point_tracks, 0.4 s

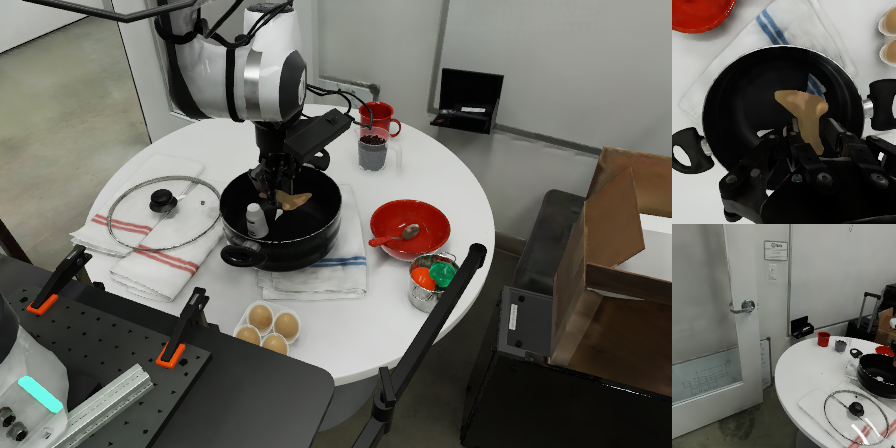R -104 -54 940, -2 74 67, -58 53 -61, 33. Camera 753, 1 -73 -68
0: (276.3, 139.6, 0.860)
1: (289.2, 188.0, 0.956)
2: (270.6, 202.2, 0.924)

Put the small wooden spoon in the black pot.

0: (275.4, 173.3, 0.910)
1: (282.8, 219.9, 0.997)
2: (275.9, 225.4, 0.985)
